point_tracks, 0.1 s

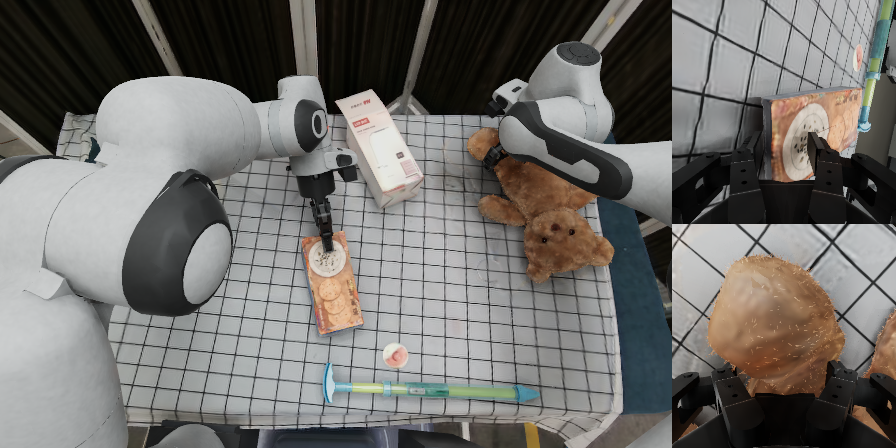R 398 -157 956, -1 39 92, 82 -52 23, 64. L -20 36 846, 15 92 36, 15 34 -93, 40. Camera 841, 1 -37 -93
0: (522.5, 128.9, 0.845)
1: (487.6, 167.5, 0.947)
2: (512.7, 150.7, 0.966)
10: (317.0, 187.2, 0.802)
11: (328.3, 246.1, 0.818)
12: (324.7, 235.4, 0.874)

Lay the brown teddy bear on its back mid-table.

0: (522.5, 128.9, 0.845)
1: (493.6, 163.5, 0.951)
2: (506.9, 154.7, 0.961)
10: (317.3, 187.4, 0.803)
11: (328.7, 246.2, 0.819)
12: (325.1, 235.6, 0.874)
